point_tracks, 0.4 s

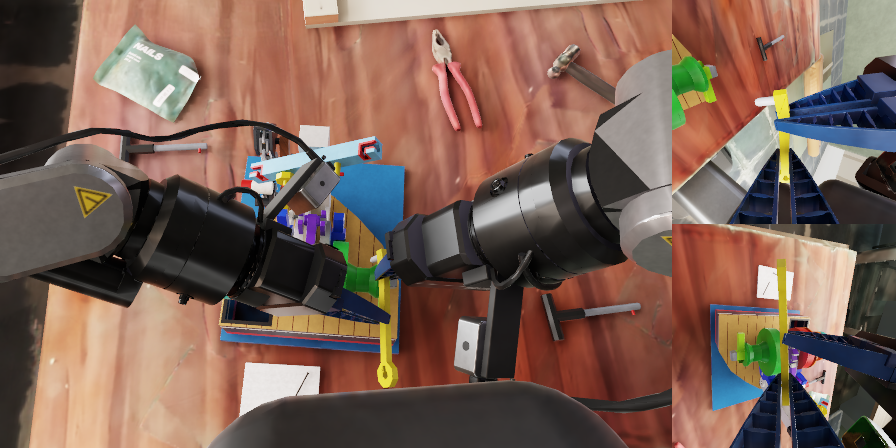R 51 47 530, -52 31 80, -85 -11 -51, 7. L 37 90 520, 81 37 46, 54 -17 -82, 8. Camera 775, 0 -37 -93
0: (476.4, 236.0, 0.434)
1: (398.6, 272.5, 0.537)
2: (376.6, 270.8, 0.524)
10: (265.7, 276.9, 0.465)
11: (383.5, 317.1, 0.508)
12: (365.7, 318.0, 0.531)

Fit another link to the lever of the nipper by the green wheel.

0: (475.7, 236.6, 0.436)
1: (395.5, 272.7, 0.537)
2: (379.1, 271.5, 0.526)
10: (265.8, 277.4, 0.465)
11: (387.6, 317.1, 0.503)
12: (362.3, 318.5, 0.536)
